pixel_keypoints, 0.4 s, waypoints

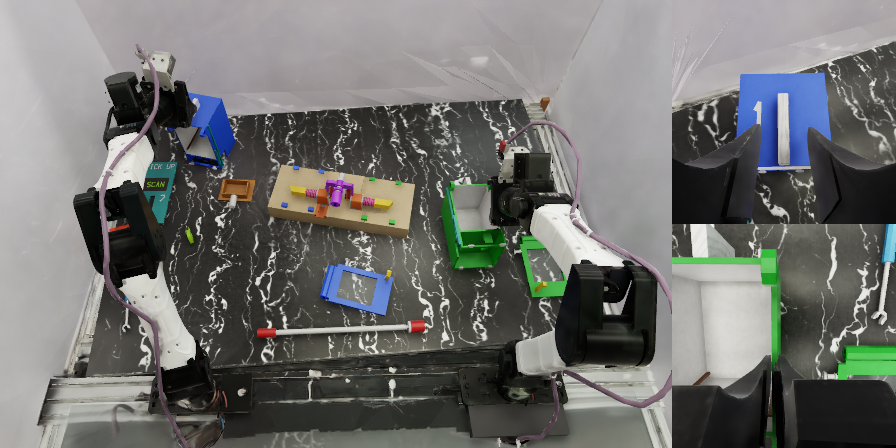R 348 -22 1009, -1 -14 99, 100 -4 1, 4. L -348 -274 1059, 25 -61 75, 96 21 -16, 36. Camera 967, -3 -51 -86

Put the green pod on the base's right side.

R676499514652489513660489512 L321358500360326500340319499
